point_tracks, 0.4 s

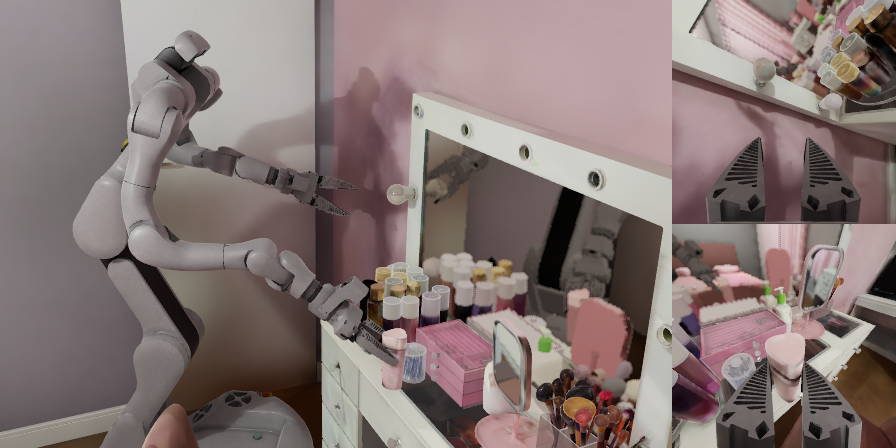R 141 317 1714, 79 61 4, -21 33 -92, 55. L 40 -73 2205, 94 30 17, -30 95 -3, 78. Camera 1013, 0 -94 -34
0: (354.9, 323.7, 1.709)
1: (395.7, 346.1, 1.748)
2: (391.5, 361.4, 1.679)
10: (312.6, 189.1, 2.185)
11: (344.0, 215.7, 2.203)
12: (353.3, 186.1, 2.206)

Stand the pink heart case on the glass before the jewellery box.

0: (376.9, 328.3, 1.702)
1: (417.8, 350.5, 1.738)
2: (414.7, 365.0, 1.673)
10: (312.6, 189.1, 2.185)
11: (343.9, 216.1, 2.203)
12: (353.4, 185.7, 2.206)
